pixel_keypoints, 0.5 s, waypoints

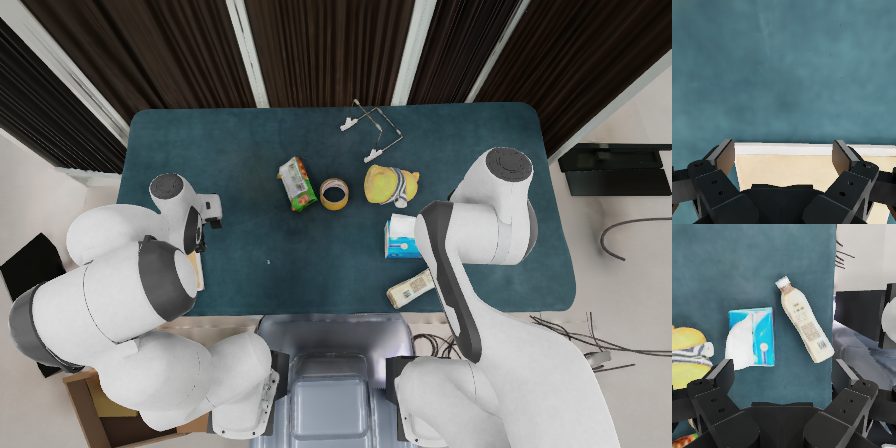R 260 23 900, 0 35 94, -5 94 -35, 85. L -397 25 1158, -10 33 94, 23 93 -30, 85. Camera 1169, 0 -34 -94

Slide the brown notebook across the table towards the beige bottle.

L290531486306579483304523488
